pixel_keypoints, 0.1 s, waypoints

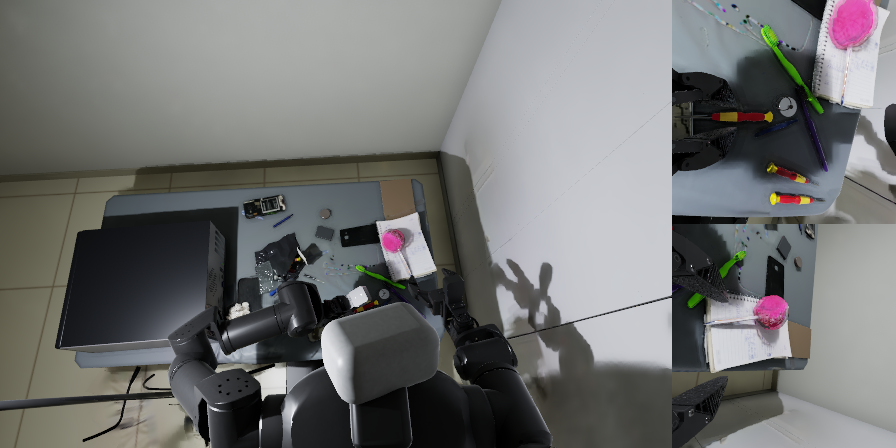R 283 147 1191, -16 -51 85, 98 -20 6, 92. L 79 277 1240, 50 13 85, 39 85 -36, 26. Camera 1274, -2 -38 -92

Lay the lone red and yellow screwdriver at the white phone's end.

L506629490528637489520613492
